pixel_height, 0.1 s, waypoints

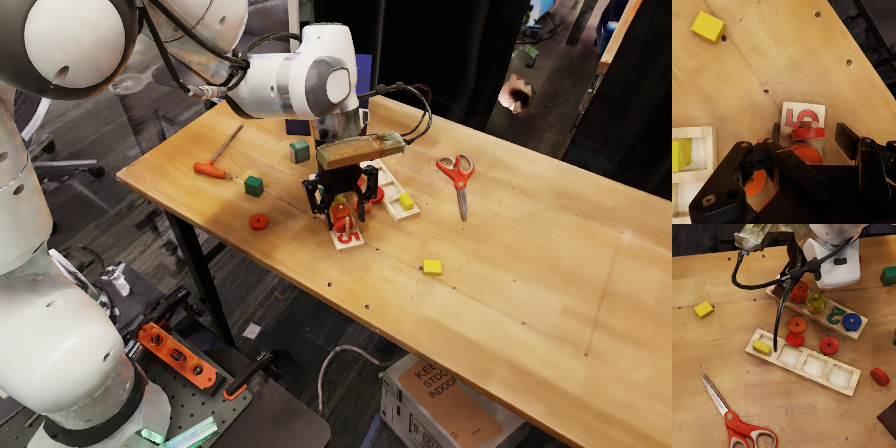R 18 654 588, 12 92 -37, -93 -3 -37, 58. Camera 698, 0 75 67, 100 0 0

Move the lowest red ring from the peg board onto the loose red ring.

R345223040503501496501
